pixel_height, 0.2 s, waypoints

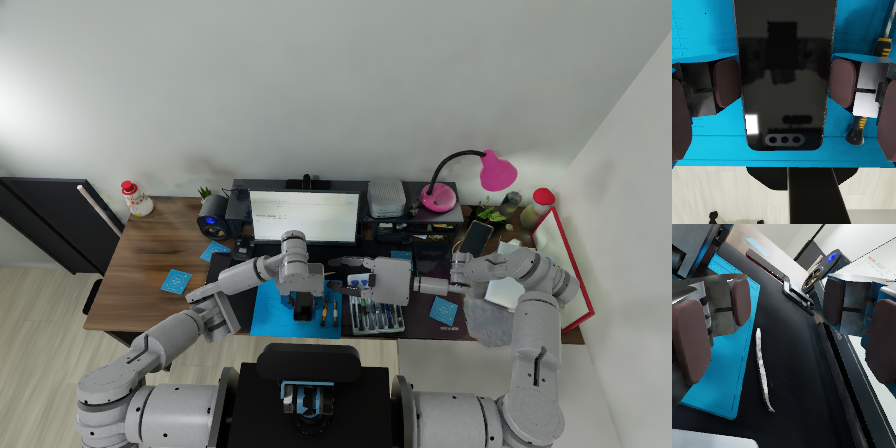R -8 1216 619, -96 16 22, 8 -60 80, 68. L -107 1304 536, 0 100 -1, 100 0 -6, 67. Camera 1334, 1 82 57, 100 -1 0

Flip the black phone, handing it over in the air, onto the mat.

R333272112486504500499 L304305021500500500499
